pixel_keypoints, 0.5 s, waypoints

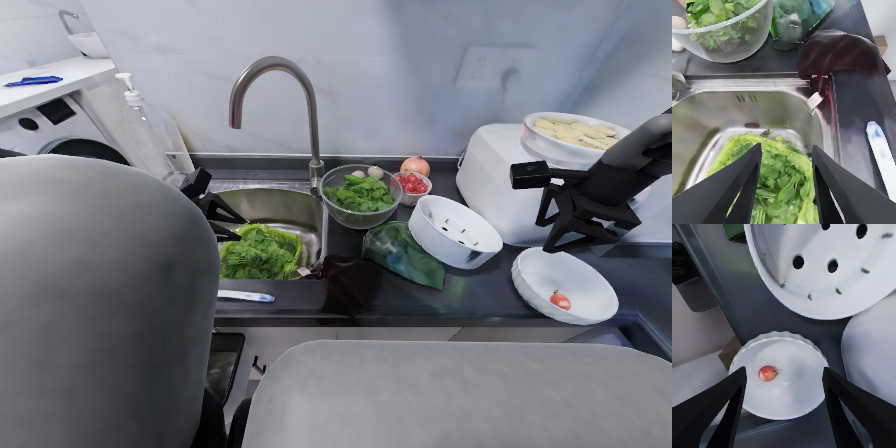R 358 17 380, -7 67 74, 38 -67 64, 61. L -203 10 462, 83 32 47, 4 79 -61, 40. Base. Camera 436, 0 -70 -72

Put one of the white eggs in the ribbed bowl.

R684360646635467640635425621 L334477500399527496405488504
